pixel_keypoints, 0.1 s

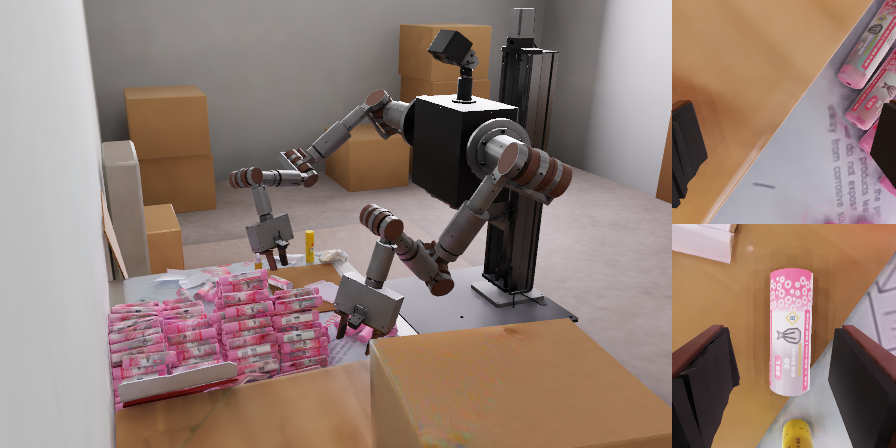R -179 125 1951, 24 96 15, -64 27 -72, 40. L 45 273 1454, -28 93 25, -82 -36 44, 72. Camera 869, 0 -94 -34

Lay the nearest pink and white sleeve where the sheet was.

R431490497449540498433550494
